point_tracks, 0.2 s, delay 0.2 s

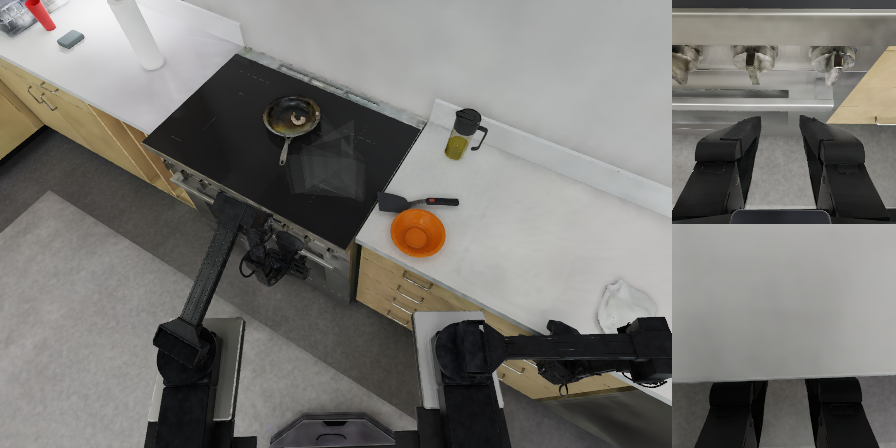R 612 360 1141, 34 -9 94, 85 45 -27, 24. L -117 104 1227, 37 -22 90, 86 44 -25, 31. Camera 1269, -2 -47 -88
0: (543.5, 358.6, 1.029)
1: (529.3, 338.1, 1.147)
2: (543.5, 345.7, 1.136)
10: (282.1, 267.4, 1.119)
11: (307.0, 259.1, 1.221)
12: (293.9, 252.0, 1.233)

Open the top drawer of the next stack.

0: (542.8, 358.1, 1.033)
1: (528.6, 337.7, 1.151)
2: (542.6, 345.2, 1.140)
10: (281.1, 267.2, 1.113)
11: (306.3, 258.7, 1.215)
12: (293.1, 251.6, 1.227)
